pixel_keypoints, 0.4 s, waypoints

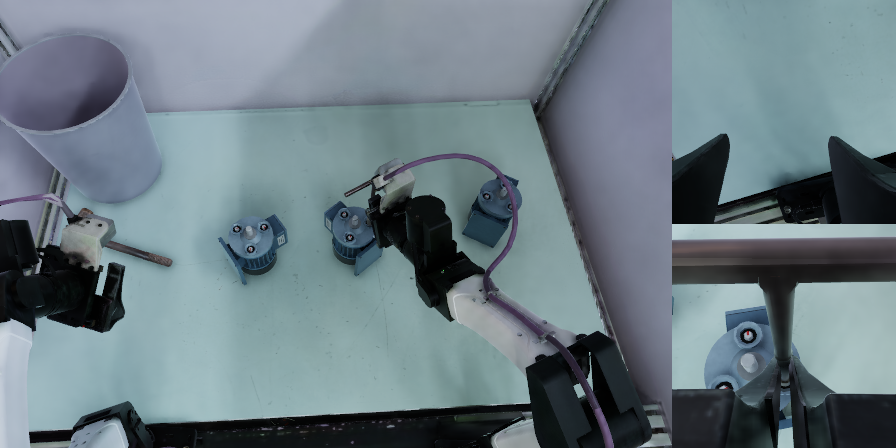R 64 -25 889, -48 -55 68, 86 -46 24, 7. L -380 127 775, 13 0 99, 96 26 -12, 70. Camera 926, 2 -47 -88

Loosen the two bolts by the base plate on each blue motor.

R586531515527505500533494502 L211640500291631500239607500
